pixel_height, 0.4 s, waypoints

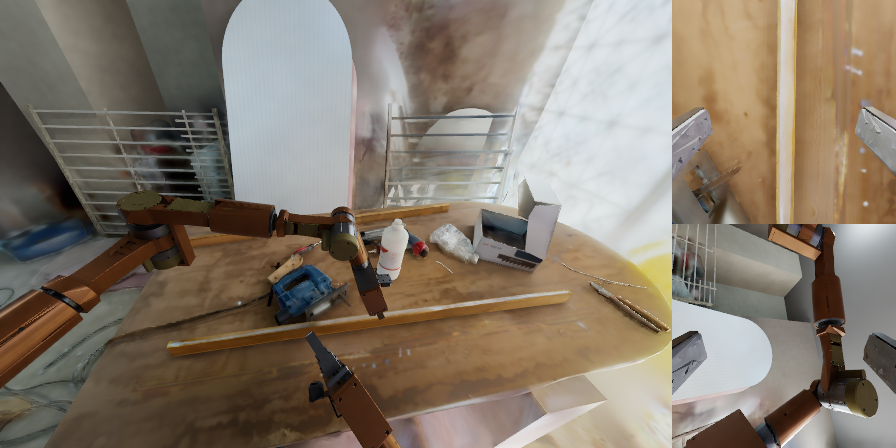R -39 401 217, -61 -47 64, 12 -85 -51, 83. L 106 504 378, 33 94 5, 16 0 -99, 77. Base. Camera 614, 0 57 82, 100 -1 0

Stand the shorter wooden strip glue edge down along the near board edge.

R313340212500500500501 L375315048500501501471
